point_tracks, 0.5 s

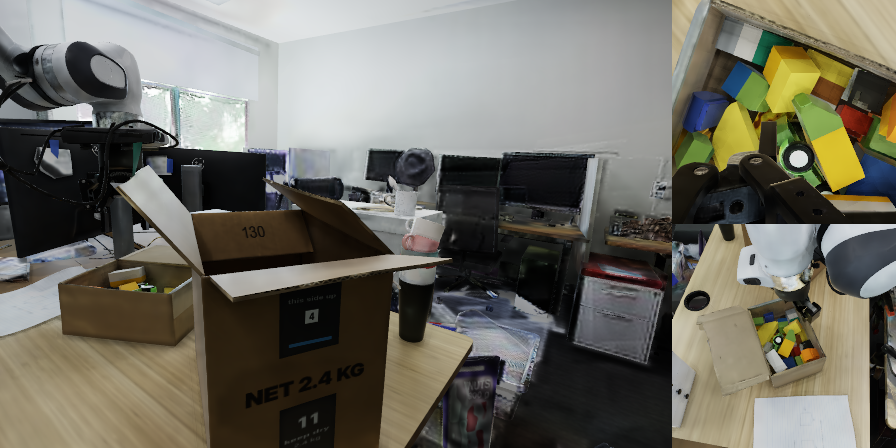R -412 8 690, 6 100 1, -97 6 -25, 66. Camera 382, 5 -98 -20
0: (121.9, 167.0, 0.689)
1: (150.0, 226.9, 0.701)
2: (100.8, 229.6, 0.679)

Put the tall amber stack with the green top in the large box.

0: (113.8, 182.8, 0.696)
1: (148.8, 238.9, 0.725)
2: (98.7, 246.4, 0.686)
